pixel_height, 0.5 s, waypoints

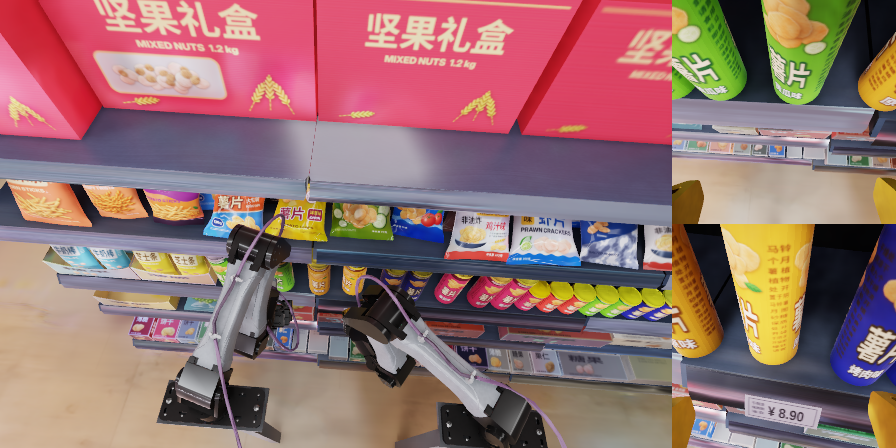R 110 1033 378, -8 45 89, 99 -5 11, 83. L -166 1018 388, 0 73 68, 100 0 0, 83. Camera 1173, 2 84 55, 100 -2 0

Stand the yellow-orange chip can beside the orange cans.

R363309159506502505501 L270303156499500500501
